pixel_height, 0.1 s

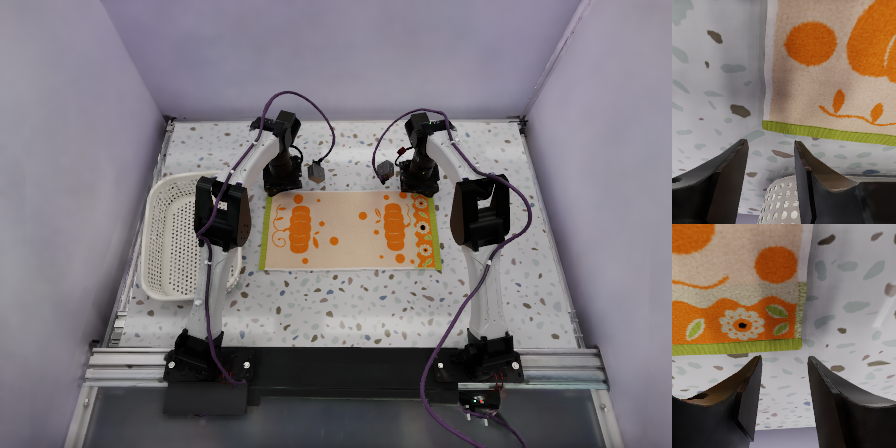R 250 946 611, 0 100 5, 0 -5 100, 39. L -184 941 616, 0 100 7, 9 7 -99, 39. Camera 980, -1 88 47, 100 1 0

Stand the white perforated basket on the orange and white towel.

R442184100511518503501 L267180093507461492506
